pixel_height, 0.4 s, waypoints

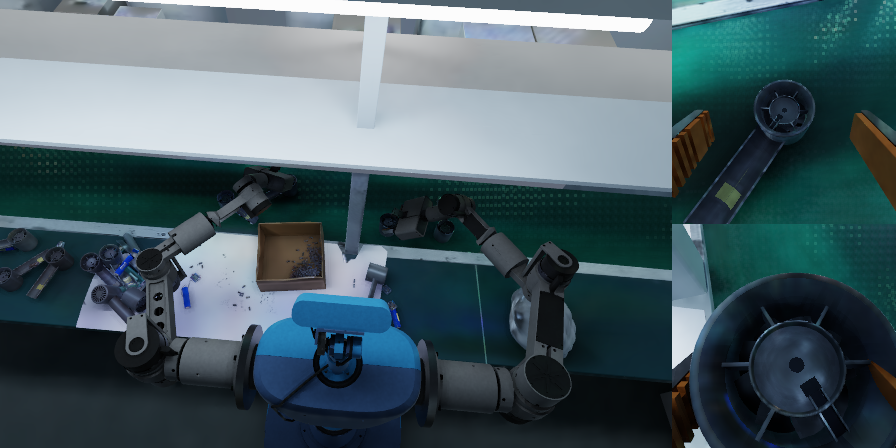R 194 1135 724, -64 72 26, 34 -3 94, 54. L -174 1068 873, 24 70 67, 94 1 -34, 67. Camera 1203, 1 84 54, 100 -1 0

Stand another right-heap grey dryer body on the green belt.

R385221062498500504495 L281176135500500500501
